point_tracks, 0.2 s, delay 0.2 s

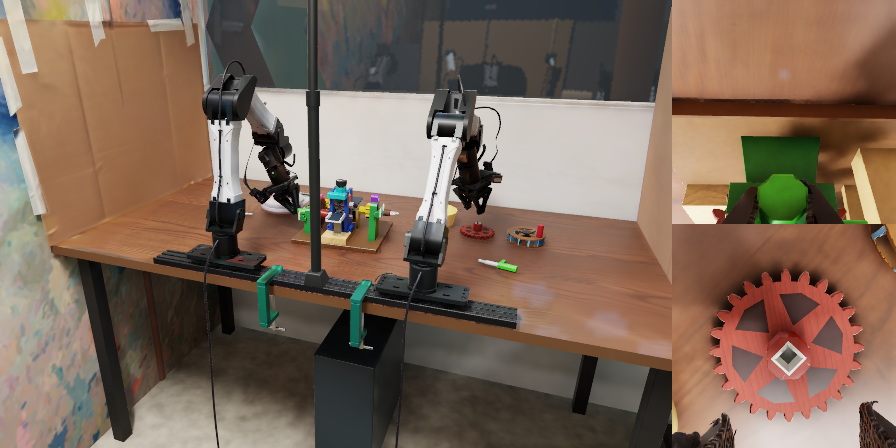R 410 -49 1470, 26 85 46, 47 30 -83, 47. L -124 -44 1488, 39 88 25, 26 -37 89, 17. Camera 575, 0 -93 -36
0: (469.1, 170.9, 1.415)
1: (466.8, 204.4, 1.498)
2: (482.7, 210.6, 1.443)
10: (277.8, 172.9, 1.458)
11: (296.8, 207.3, 1.505)
12: (292.6, 211.5, 1.472)

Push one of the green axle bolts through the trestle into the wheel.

0: (470.8, 172.8, 1.422)
1: (466.9, 205.8, 1.506)
2: (482.9, 212.7, 1.450)
10: (277.8, 172.9, 1.458)
11: (295.8, 208.2, 1.497)
12: (293.6, 210.5, 1.479)
